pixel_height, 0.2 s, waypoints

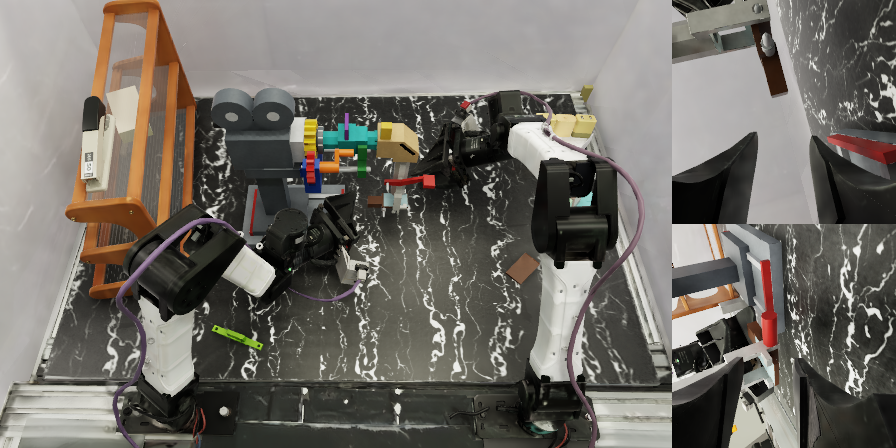R 143 828 613, -86 48 17, 48 88 -7, 37. L -2 839 554, 78 22 58, -24 97 -5, 37. Camera 921, -3 85 52, 100 4 0

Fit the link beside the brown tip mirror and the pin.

R421175096501500500501 L349204085502500500501
